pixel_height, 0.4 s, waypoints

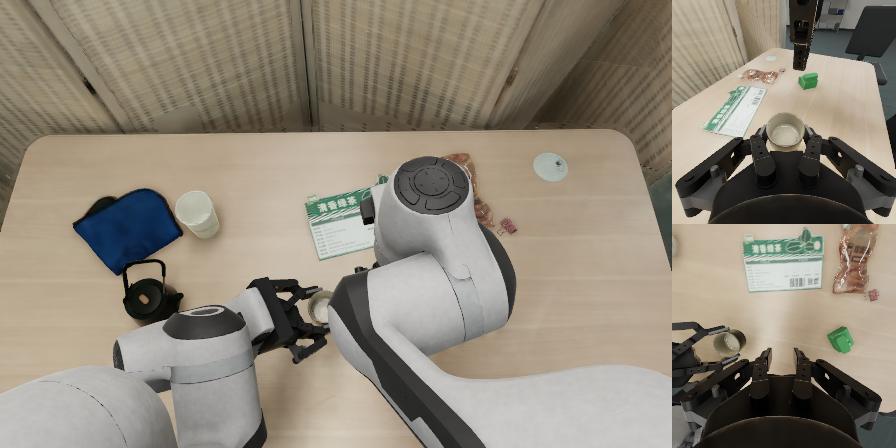R 87 706 217, 1 100 2, 98 -2 20, 35. L -32 775 192, 71 60 36, 45 1 -89, 53. Camera 903, -1 91 41, 100 1 0

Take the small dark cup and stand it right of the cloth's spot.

R366282194497480501501 L326307129498498501460
